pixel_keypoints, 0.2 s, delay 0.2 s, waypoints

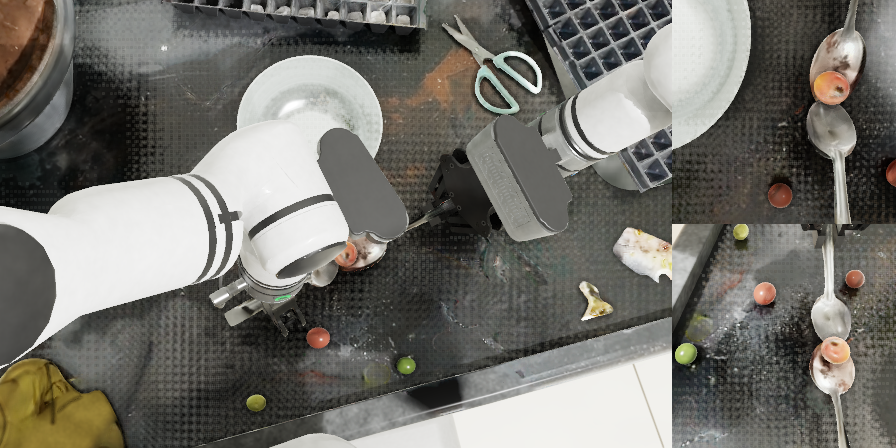R 104 -13 838, -49 32 81, -47 -88 6, 10. L -68 73 807, -12 25 96, 53 83 -15, 13. Camera 873, 2 -20 -98

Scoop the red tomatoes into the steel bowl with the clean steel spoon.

R699410520612492504603466503 L427575469427623475417597473
